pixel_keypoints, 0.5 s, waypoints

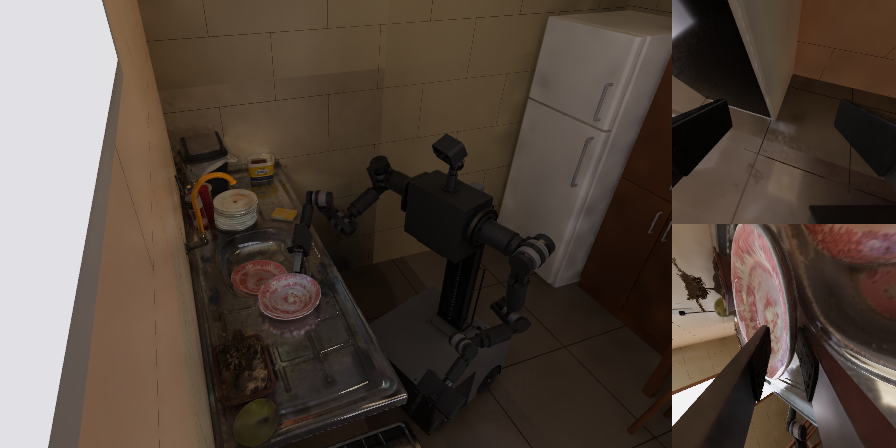R -148 174 1701, -14 94 -32, 11 33 94, 21. L 304 698 1569, -58 82 2, -61 -45 66, 86. Base. Head -12 30. Camera 1175, 0 -83 -56

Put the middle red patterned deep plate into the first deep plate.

R466529495460572498462575492 L604751500574775500596808500 B500500500
